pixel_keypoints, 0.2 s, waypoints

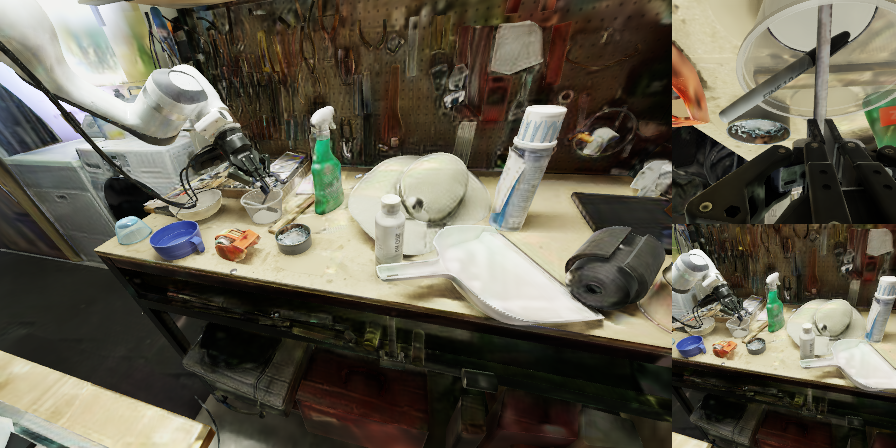R -183 -91 664, 57 81 11, 58 -49 65, 8. Camera 378, -8 -82 -56

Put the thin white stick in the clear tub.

R406393516426456503441443526
